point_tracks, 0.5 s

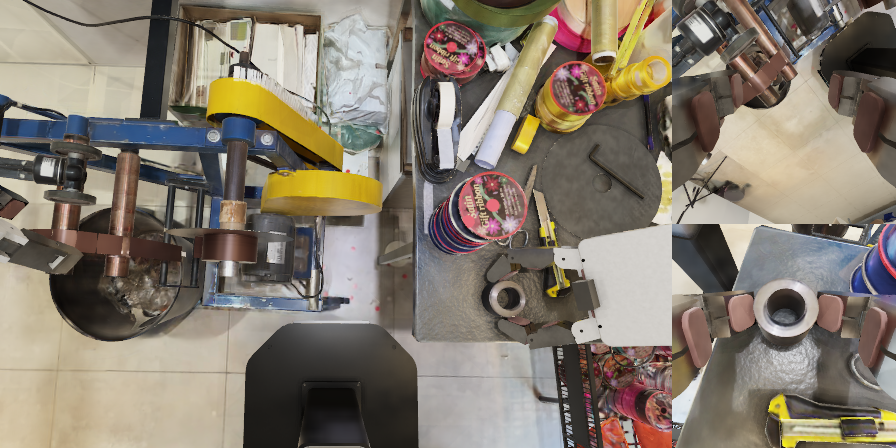R 280 131 809, -64 21 74, -17 -98 13, 47. L -421 13 674, 1 22 98, 74 66 -15, 102. Camera 838, 2 -13 -99
0: (570.3, 293.9, 0.720)
1: (503.8, 320.4, 0.805)
2: (495.5, 281.2, 0.813)
10: (-22.1, 212.7, 0.557)
11: (68.7, 261.6, 0.665)
12: (13.8, 204.9, 0.683)

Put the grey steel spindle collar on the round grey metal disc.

0: (575.5, 294.0, 0.702)
1: (506.1, 317.2, 0.787)
2: (499.3, 284.9, 0.794)
10: (-19.9, 212.6, 0.557)
11: (70.5, 261.5, 0.665)
12: (15.6, 204.7, 0.684)
